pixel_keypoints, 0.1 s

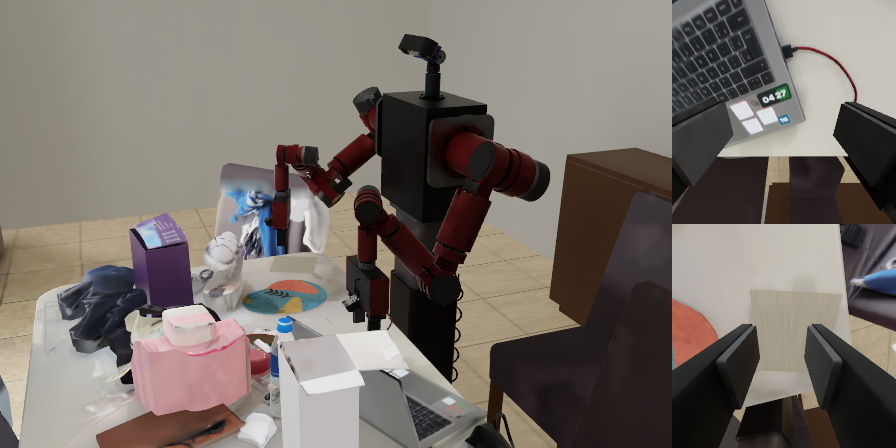R -169 49 2092, -2 94 34, 1 -34 94, 34. L 69 232 1519, 0 94 33, -33 -31 89, 78. Camera 856, 0 -94 -34

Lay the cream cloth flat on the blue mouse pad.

R446476498447534500448526496 L531580500523638498537665502
